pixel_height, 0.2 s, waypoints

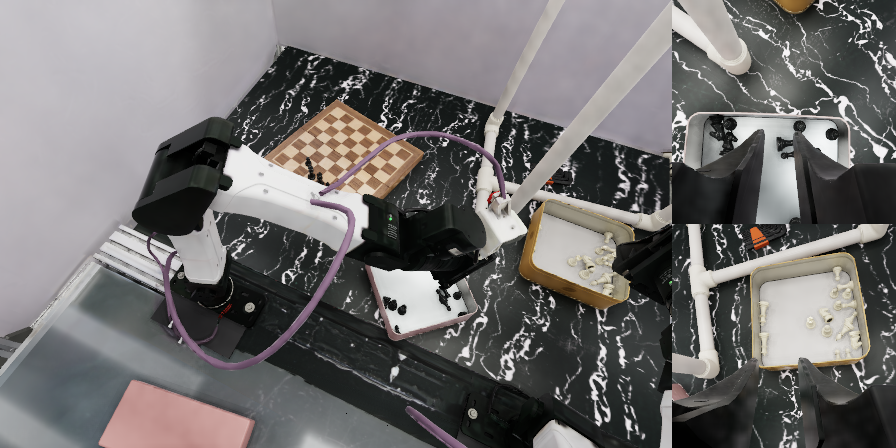R 445 476 223, 38 43 82, 86 16 -49, 30. L 230 586 253, 79 57 24, 29 0 -96, 21. Camera 712, 1 87 49, 100 -1 0

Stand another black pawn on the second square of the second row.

R639253237500500500499 L464274108499500505501
